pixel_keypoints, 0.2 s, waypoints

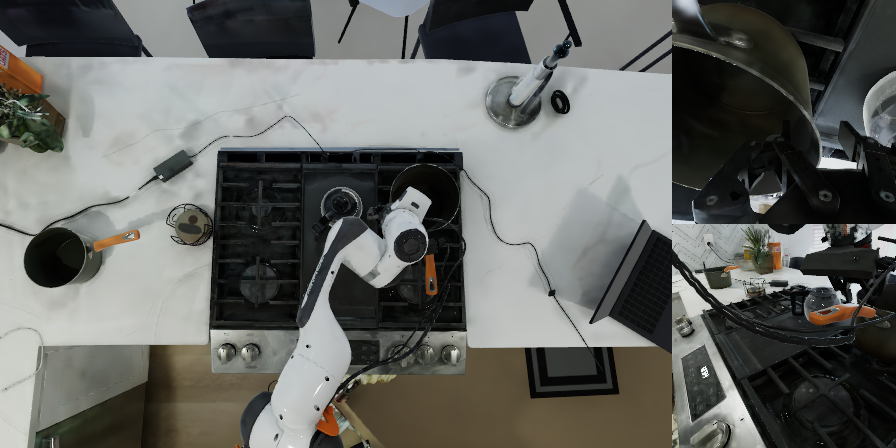R 152 -54 1144, 1 -28 96, -98 19 7, 48. Camera 1271, 0 -16 -99

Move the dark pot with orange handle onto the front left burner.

R559487499567466498541473499
